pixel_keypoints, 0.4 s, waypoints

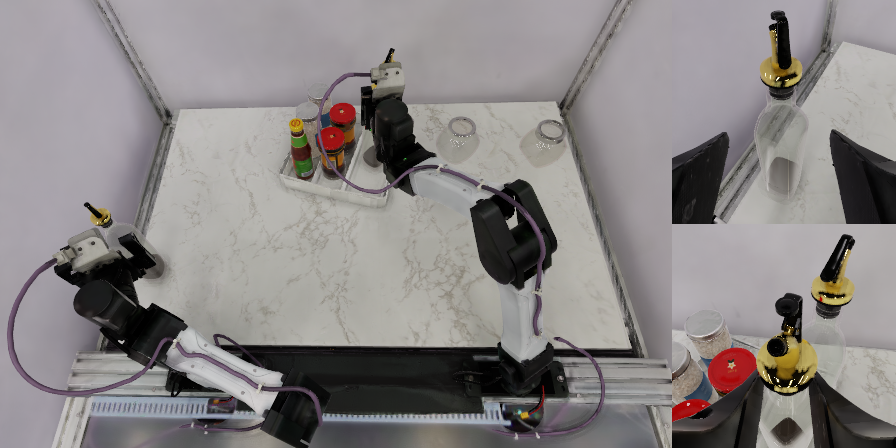R 90 -280 968, -9 -85 52, 99 -10 -1, 29. L -420 40 817, -46 -76 46, 89 -43 19, 75. Camera 949, -5 -50 -87

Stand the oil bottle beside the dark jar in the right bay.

R548380514536321513544320513 L292612500303515501250549499
